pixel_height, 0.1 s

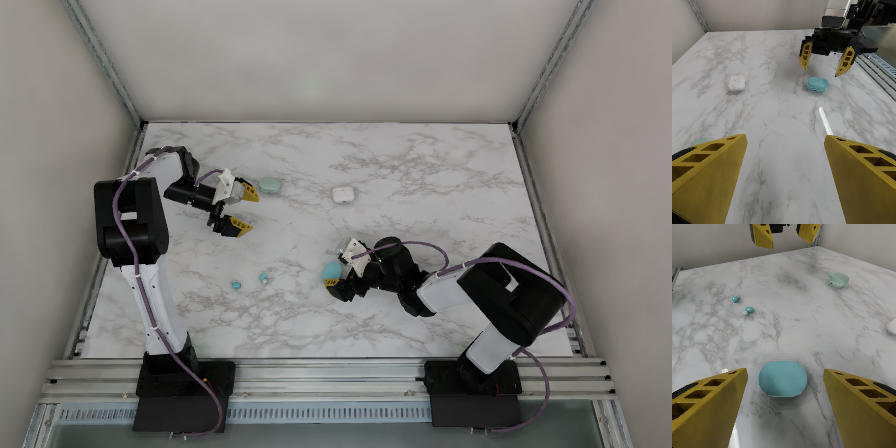R 12 901 405, -78 49 38, 44 1 90, 78. L -187 847 519, 89 44 -9, -10 0 -99, 76. Camera 956, 1 86 50, 100 -1 0

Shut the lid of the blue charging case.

R339269060501500500501 L256216108501501503501
